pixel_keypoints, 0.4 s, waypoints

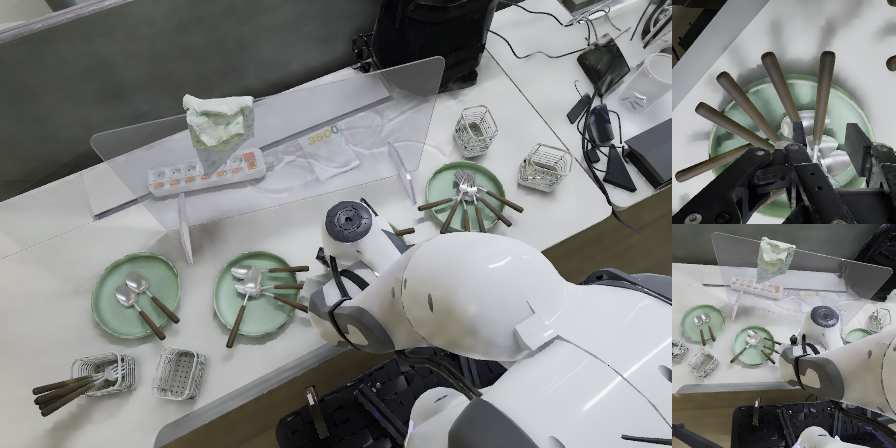R 29 107 936, 3 33 94, -94 -30 14, 36. Camera 1039, 0 -38 -92

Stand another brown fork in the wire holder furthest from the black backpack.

R502588552513606548493595547
